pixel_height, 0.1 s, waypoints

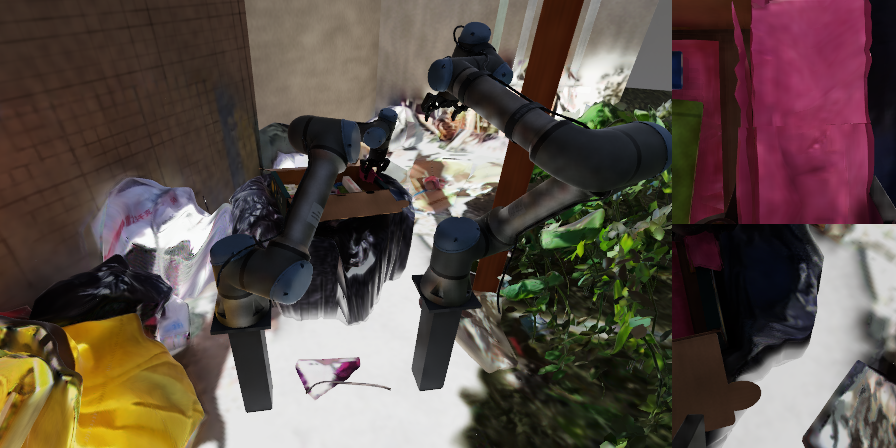R 347 331 1229, -8 87 49, 99 2 12, 88. L 158 666 1517, -16 96 23, 94 8 35, 48. Camera 1192, 0 52 86, 100 0 0

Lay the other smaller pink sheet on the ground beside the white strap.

L373161603500500500499
